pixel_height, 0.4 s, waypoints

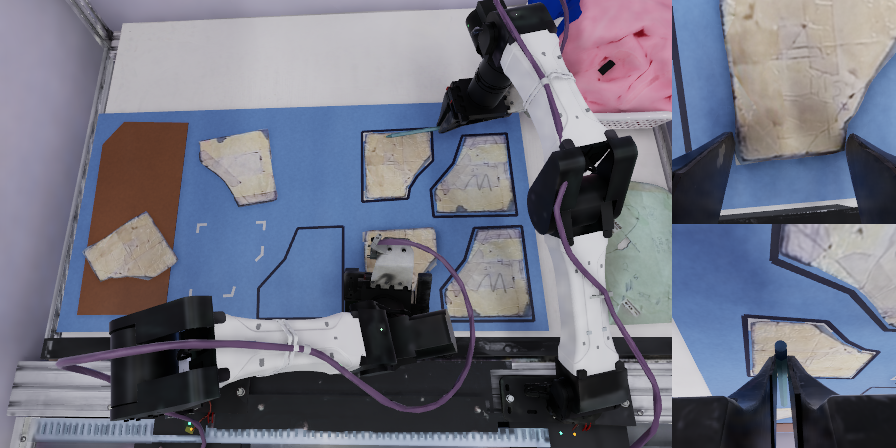R 154 791 467, -14 99 -1, 15 1 -99, 6. L 34 817 153, 8 72 69, 100 -3 -8, 77. Camera 849, -6 94 33, 100 7 0

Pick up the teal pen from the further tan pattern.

R449117085505500501494 L387299026499501503493
